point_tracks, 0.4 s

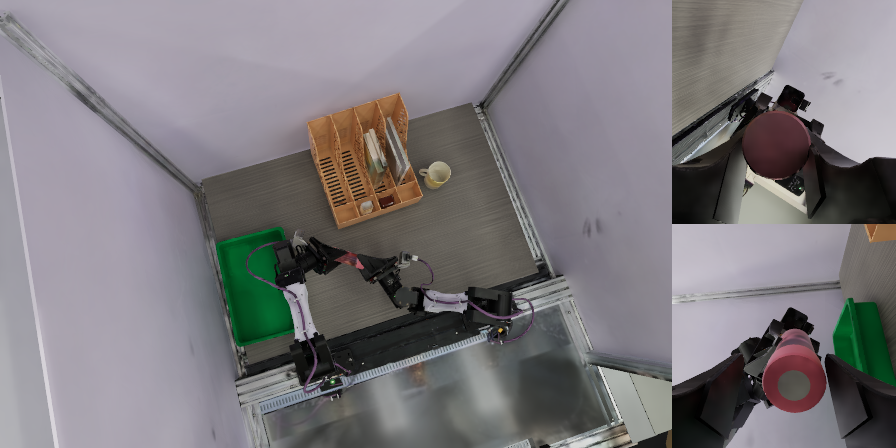R 80 113 1346, -55 -82 17, -8 25 96, 71. L 13 102 1356, 77 -39 51, 16 -66 -74, 40. Camera 1534, 0 -20 -98
0: (381.8, 290.4, 1.326)
1: (362.7, 256.4, 1.302)
2: (358.8, 261.3, 1.390)
10: (310.6, 271.8, 1.294)
11: (341.6, 249.7, 1.334)
12: (338.5, 260.7, 1.378)

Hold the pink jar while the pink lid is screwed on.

0: (373.7, 293.0, 1.332)
1: (362.0, 255.8, 1.309)
2: (360.2, 259.1, 1.399)
10: (312.7, 281.0, 1.294)
11: (336.9, 255.7, 1.352)
12: (336.7, 259.5, 1.366)
